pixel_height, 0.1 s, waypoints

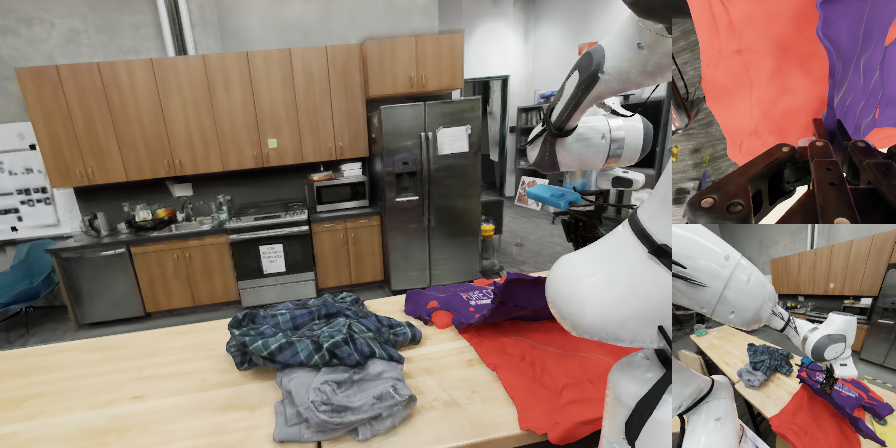R 526 326 690, 0 100 -1, 5 1 100, 9. Camera 581, -3 26 97, 99 11 0

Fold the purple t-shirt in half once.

R565243275500501500491
